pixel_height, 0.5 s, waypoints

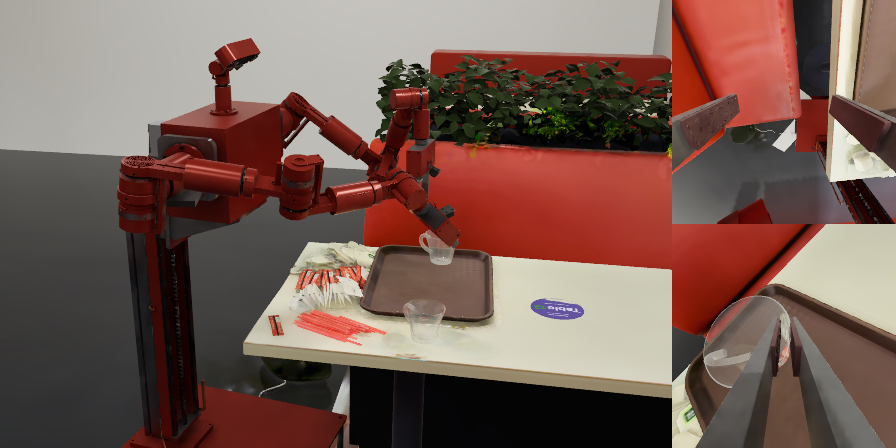R 289 710 1820, 52 69 51, 49 24 -84, 8. L 242 711 2131, 2 100 -3, -35 -2 -94, 94. Camera 818, 0 34 94, 100 0 0

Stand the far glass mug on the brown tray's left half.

R445233114500499500492 L420203105500500500500
